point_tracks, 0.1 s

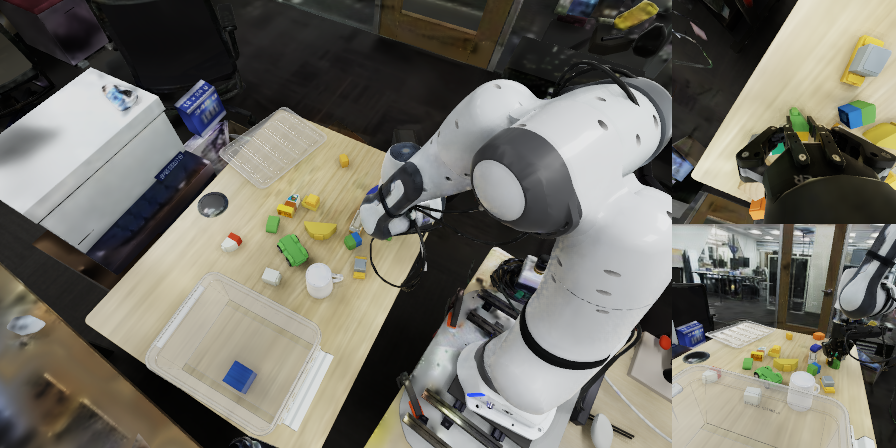R 144 21 1049, 0 51 86, -99 12 -7, 32. Camera 939, 0 -51 -86
0: (391.2, 208.7, 0.946)
1: (394.5, 230.2, 1.051)
2: (376.8, 232.3, 1.047)

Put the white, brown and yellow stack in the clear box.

0: (390.5, 208.5, 0.945)
1: (388.8, 230.7, 1.049)
2: (382.0, 231.5, 1.048)
